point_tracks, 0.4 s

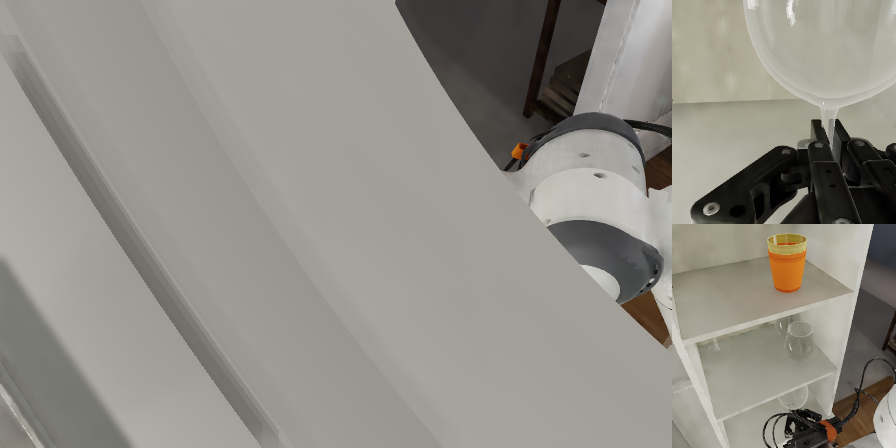R -64 105 1344, -59 -54 60, 81 -44 40, 9. Camera 931, 0 -63 -77
0: (340.4, 333.8, 1.272)
1: (289.4, 292.6, 1.339)
2: (304.0, 284.3, 1.350)

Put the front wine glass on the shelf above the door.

0: (338.8, 333.1, 1.275)
1: (290.1, 291.7, 1.344)
2: (300.2, 285.6, 1.352)
